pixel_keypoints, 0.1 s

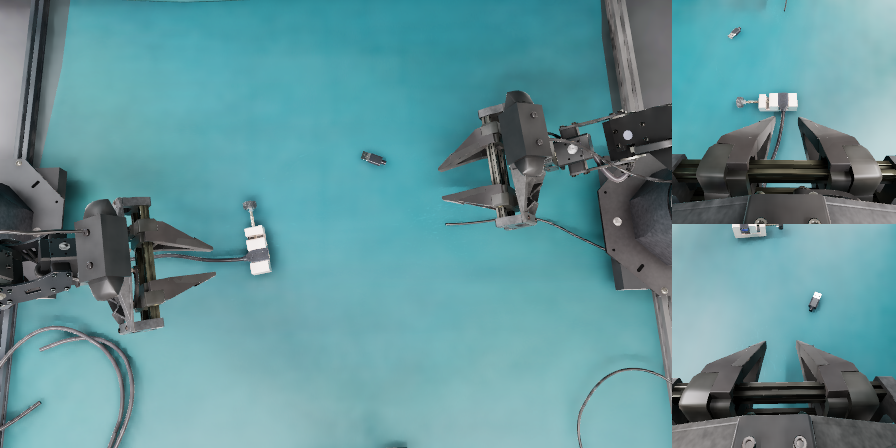R 150 -57 647, -80 19 56, -9 -97 21, 35. L -165 47 598, 81 -3 59, 18 96 -19, 27. Camera 673, 0 -20 -98

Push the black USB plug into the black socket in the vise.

R685409501594456507594403506 L273565510379577510374528508
